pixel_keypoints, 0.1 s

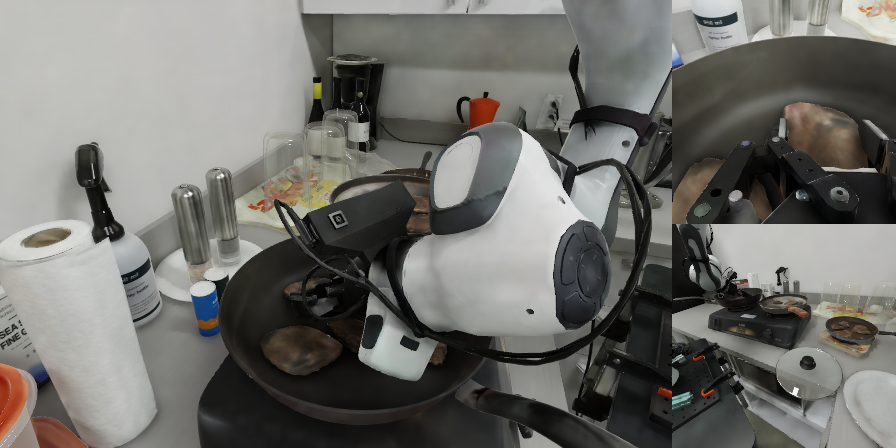R -27 89 525, -56 16 81, 75 -30 58, 64. Camera 481, 1 -88 -48

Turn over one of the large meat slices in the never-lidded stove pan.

R542528434468555468495537426
